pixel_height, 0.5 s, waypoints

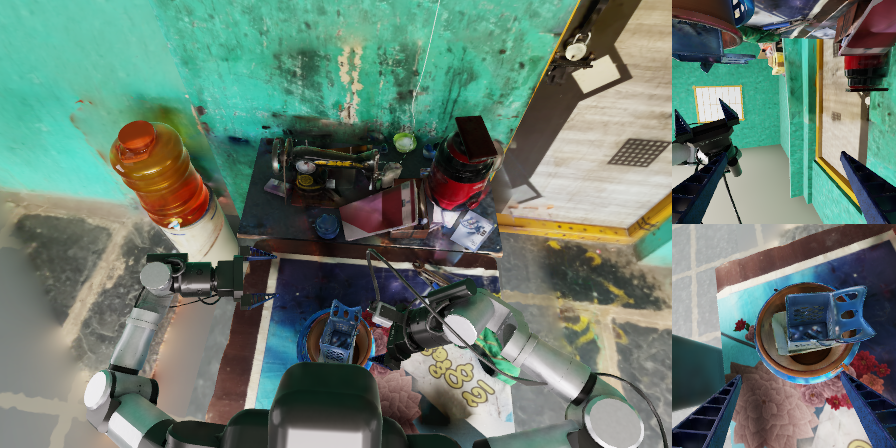R 80 998 243, -66 75 3, 27 20 94, 92. L -174 986 411, 96 24 13, -13 0 99, 103. Camera 1274, -1 87 50, 100 1 0

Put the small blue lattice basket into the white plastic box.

R377340281502500500512 L275276287500500500501
